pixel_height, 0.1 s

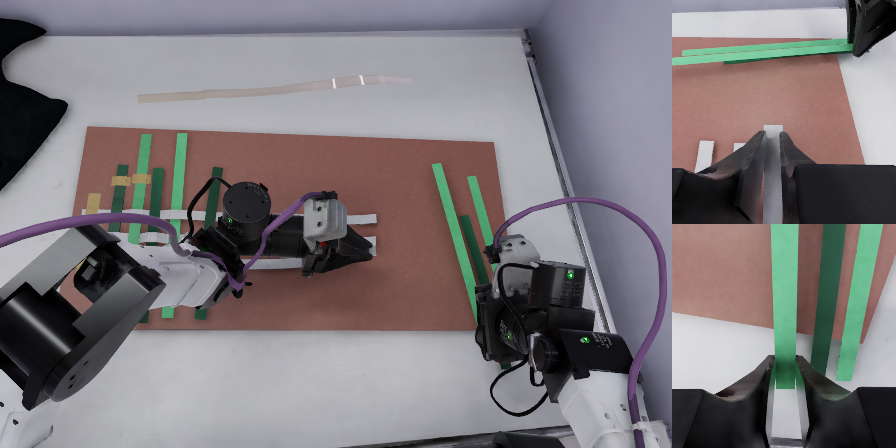R 303 799 185, -9 89 44, 98 0 20, 15. L 124 766 293, 100 8 2, 2 -1 -100, 14. Camera 847, 10 91 39, 99 -11 0

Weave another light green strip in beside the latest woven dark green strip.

R487334047500500500493 L365250081499500500486
